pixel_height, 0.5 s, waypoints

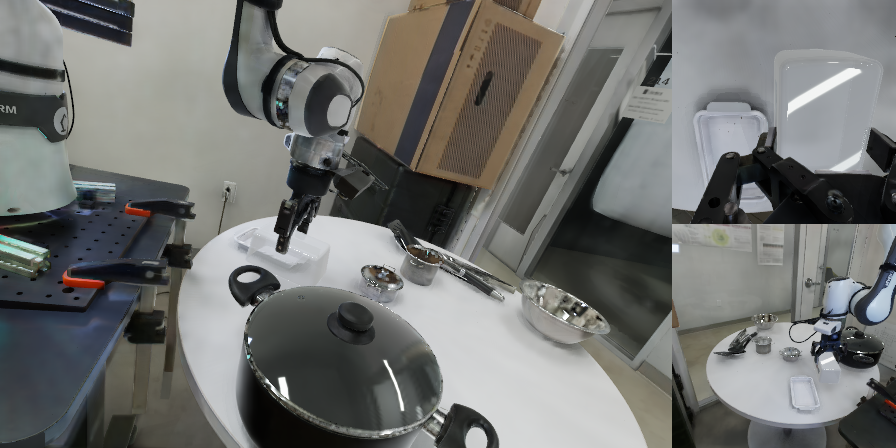R -3 303 601, -1 100 -2, -32 -3 -95, 79. Camera 397, 11 36 93, 96 -28 0

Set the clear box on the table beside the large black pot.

R287264067503498500460
